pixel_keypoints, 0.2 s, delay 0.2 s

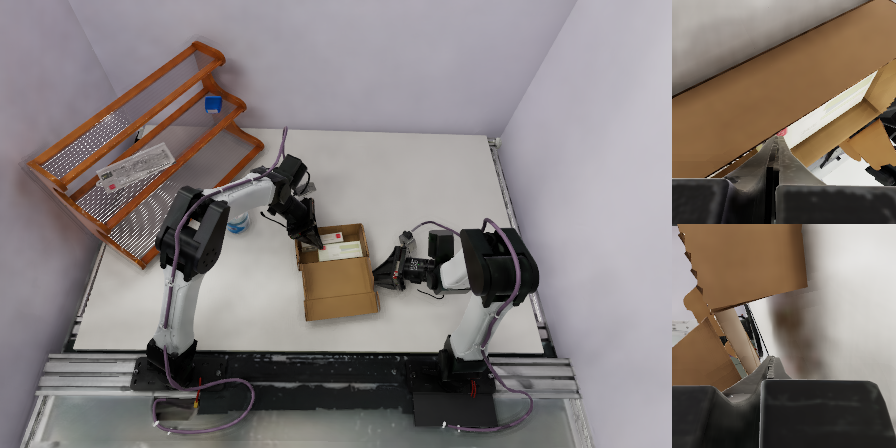R 83 134 1026, -93 -6 36, 26 60 76, 0. L -43 50 1053, 56 50 66, 83 -39 -41, 0. Camera 969, 5 -52 -85

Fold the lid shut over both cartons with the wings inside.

R574587494527573500528579499 L454495504485528506478532505
